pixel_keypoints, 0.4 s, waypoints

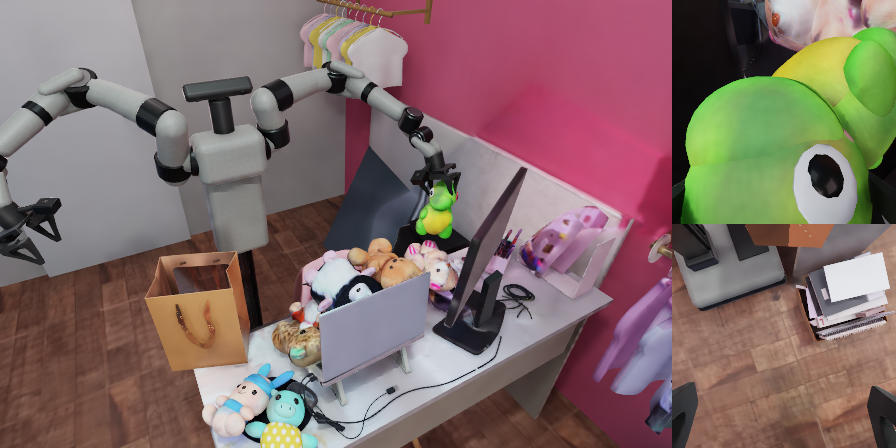R -701 60 983, 40 73 56, 14 56 -82, 89. L 329 -90 1257, 28 91 31, -67 -4 74, 75. Base. Camera 1013, 0 -83 -56

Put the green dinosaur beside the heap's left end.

R172482500 L615430559610480554636478570
